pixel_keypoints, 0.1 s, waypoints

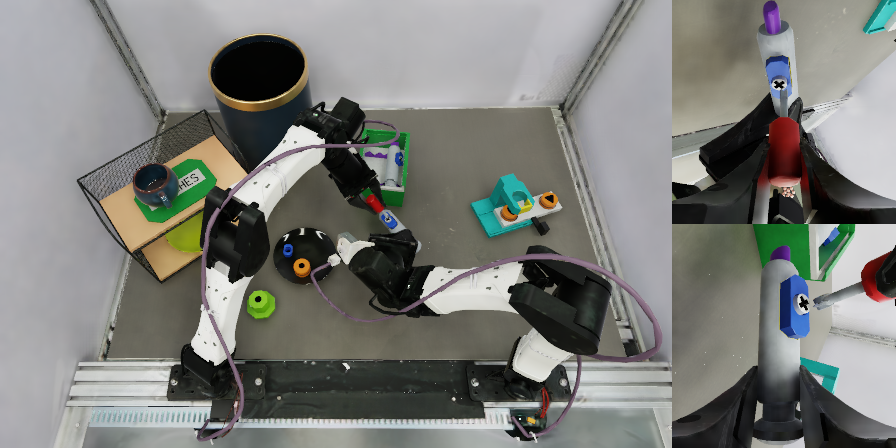R 143 31 970, 3 -58 82, 18 -80 -57, 32. L 85 -42 940, 53 47 70, 78 -59 -19, 22. Camera 965, -3 -48 -87

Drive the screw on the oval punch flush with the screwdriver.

R571576500564527490566516509 L512427508543470509536479505
